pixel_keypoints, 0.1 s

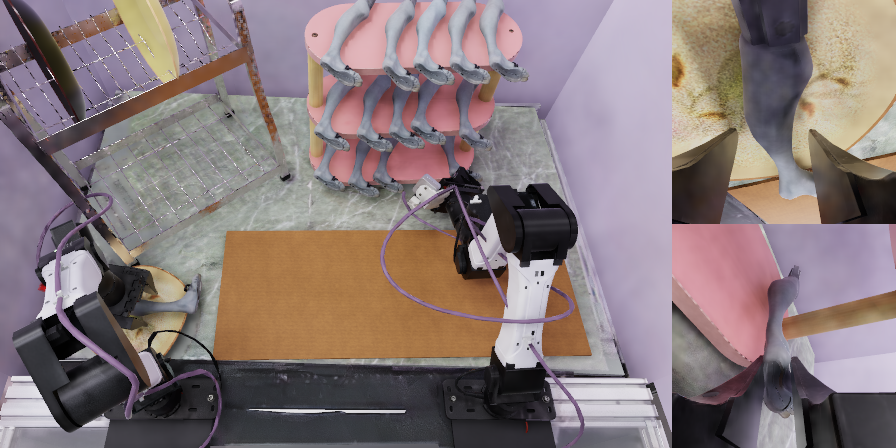R 275 -113 1108, -21 -80 57, 40 -60 -70, 21. L -376 163 954, -5 39 92, 17 -90 39, 60. Camera 944, 3 -52 -86

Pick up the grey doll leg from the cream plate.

R638489503616431495621422508 L288599506315592506301655504
